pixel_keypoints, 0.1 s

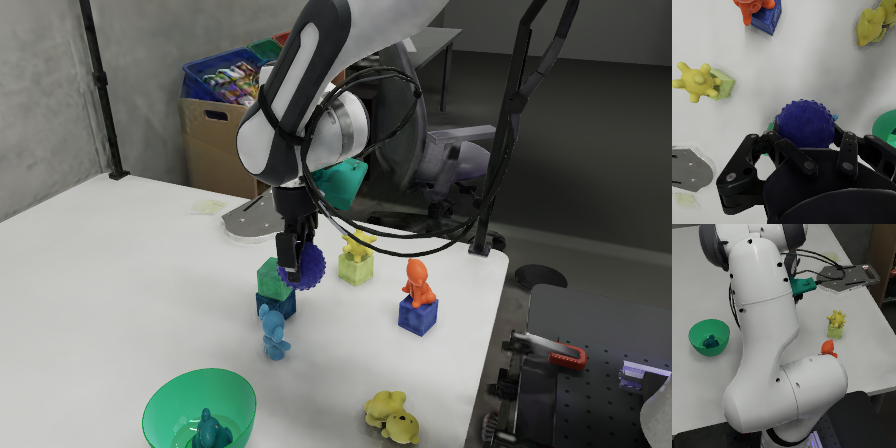R -59 73 885, 4 87 49, -24 48 -84, 75. Camera 644, 0 -87 -49

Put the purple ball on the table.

R476496473482576457472604493
